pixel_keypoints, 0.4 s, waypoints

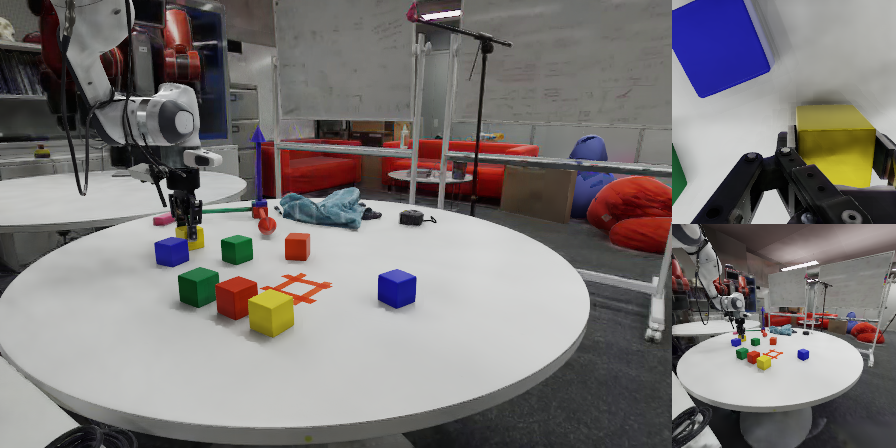R -358 28 999, -1 97 23, -68 -18 71, 51. Camera 322, 0 -96 -26

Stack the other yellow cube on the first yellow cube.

R350424490358501508352497479
